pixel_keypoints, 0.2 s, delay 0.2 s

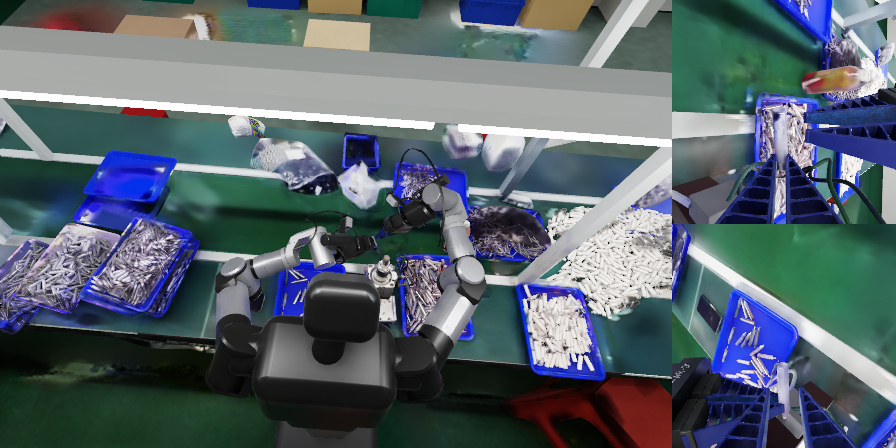R 155 45 1305, -65 38 66, 71 -2 70, 26. L 139 85 1307, 66 1 75, 69 -39 -61, 10. Camera 1378, 3 -53 -85

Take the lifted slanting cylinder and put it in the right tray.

R563505512535524515542523509 L518537500540534503536536497
